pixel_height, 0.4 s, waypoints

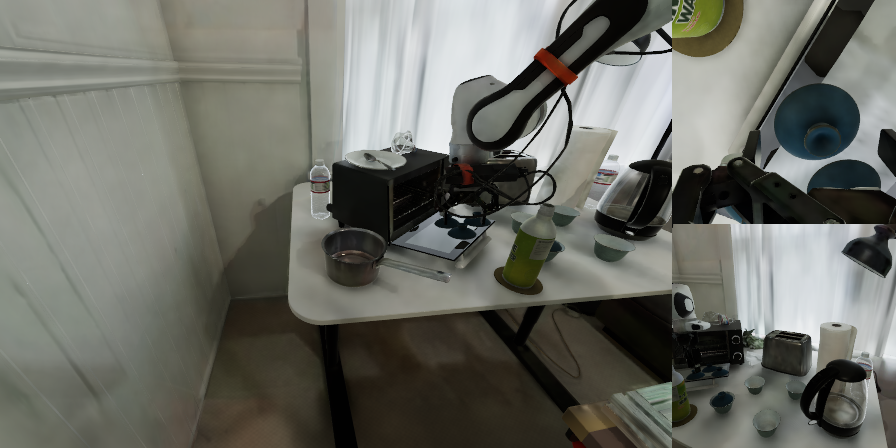R 344 349 640, 15 99 -7, -96 16 25, 83. Camera 433, 1 48 88, 100 -1 0

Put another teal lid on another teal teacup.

R463224082499500500456
